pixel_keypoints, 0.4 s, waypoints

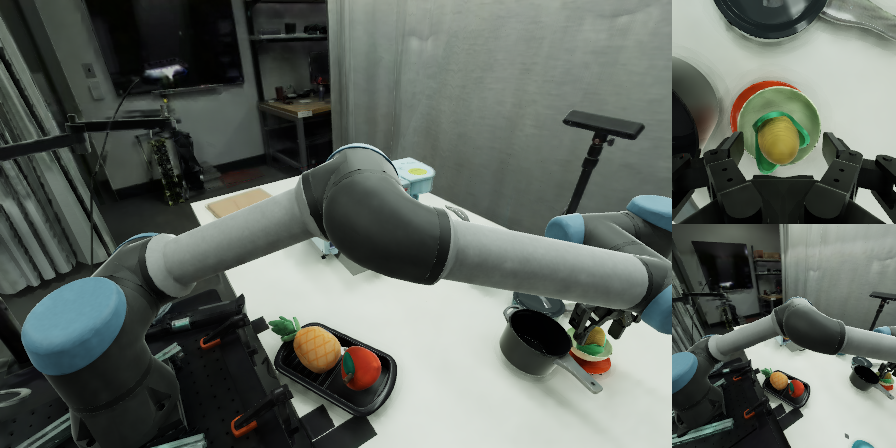R 534 228 677, 5 86 50, 99 -12 10, 70. Camera 628, -5 -86 -50

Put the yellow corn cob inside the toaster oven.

R780600504751669508765665500
